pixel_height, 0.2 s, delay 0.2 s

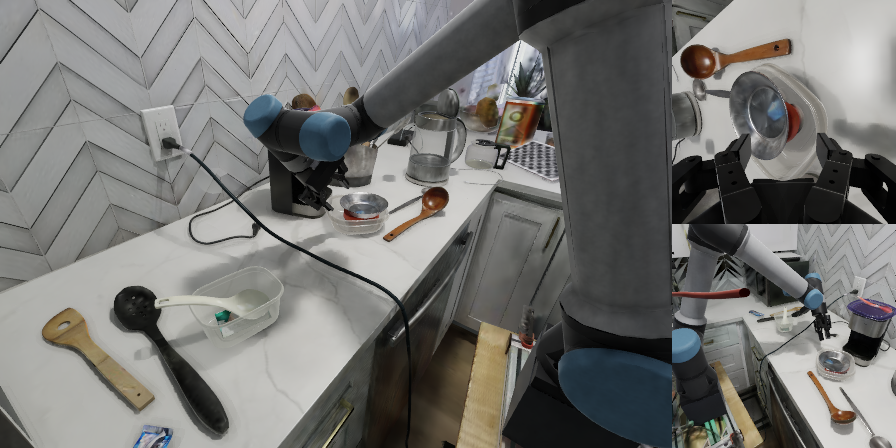R 11 351 722, 49 76 44, -56 65 -51, 58. Camera 472, 2 52 86, 100 -3 0

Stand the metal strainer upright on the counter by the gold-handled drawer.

R337196118501502500501
